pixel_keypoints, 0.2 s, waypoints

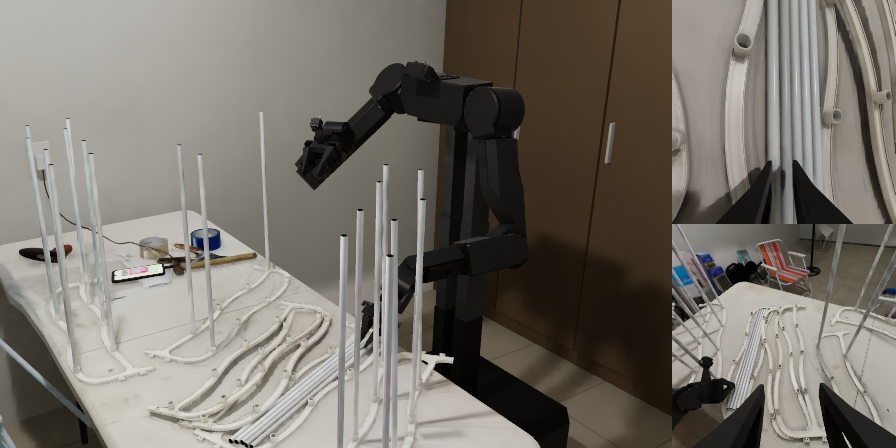R -64 -138 1859, -38 70 -60, -89 -11 43, 42. L 70 296 1766, -54 84 3, -79 -51 34, 16. Camera 921, 0 -94 -34

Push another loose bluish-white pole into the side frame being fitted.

R493380500487424499465421501 L553615496521668495532681495
